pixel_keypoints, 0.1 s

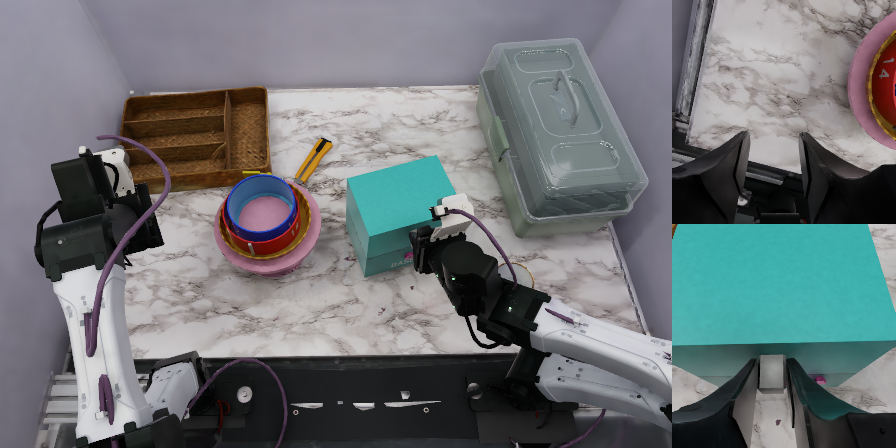R 153 16 872, -29 -68 67, 95 -26 15, 22. L -330 17 797, -18 -17 97, 96 -25 13, 39. Camera 956, -1 -48 -88

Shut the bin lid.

R612599515576525514592519512 L285539500322508500284523499
